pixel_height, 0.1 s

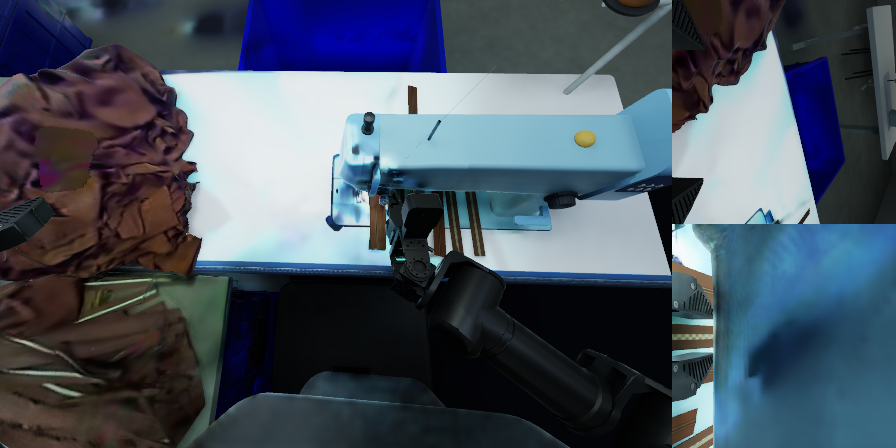R 126 499 240, 2 37 93, 100 0 -2, 33. L -411 279 128, 35 59 72, 90 -1 -43, 108. Camera 522, -4 97 23, 100 4 0

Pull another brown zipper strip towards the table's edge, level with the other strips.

R402173027500500500501
